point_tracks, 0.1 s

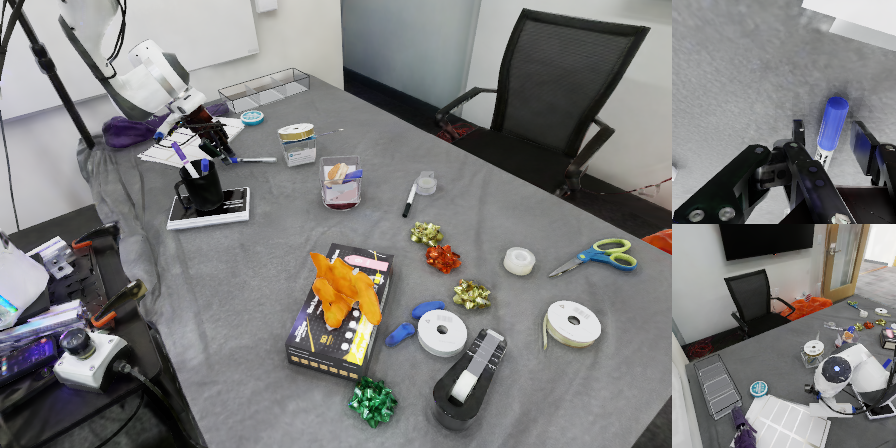R -316 -198 1116, 48 67 57, 5 -66 75, 40. Camera 604, -5 -74 -67
0: (201.3, 123.4, 1.048)
1: (226.1, 162.4, 1.093)
2: (231.4, 151.6, 1.138)

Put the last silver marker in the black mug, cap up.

0: (202.7, 125.0, 1.056)
1: (229.0, 160.1, 1.116)
2: (230.9, 156.4, 1.131)
